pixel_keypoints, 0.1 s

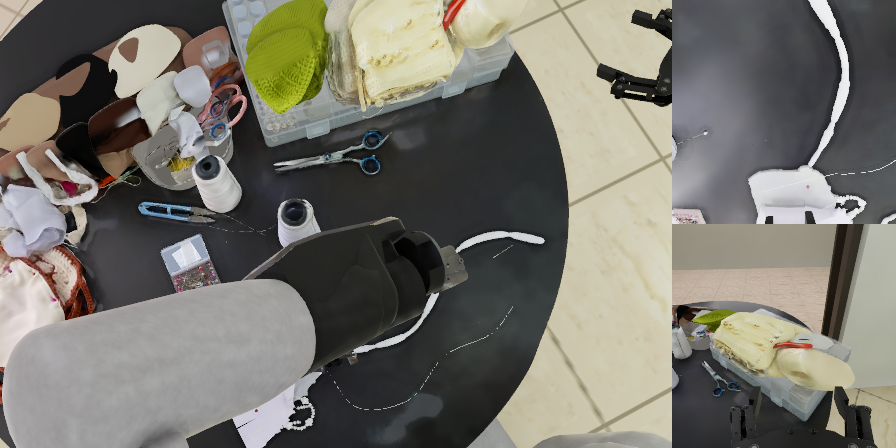R 312 -190 787, -79 -45 41, 57 -78 24, 70. L -44 146 887, -38 37 85, 43 88 -19, 30. Camera 943, 0 -29 -96

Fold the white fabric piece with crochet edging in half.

L506641506477703506461652505
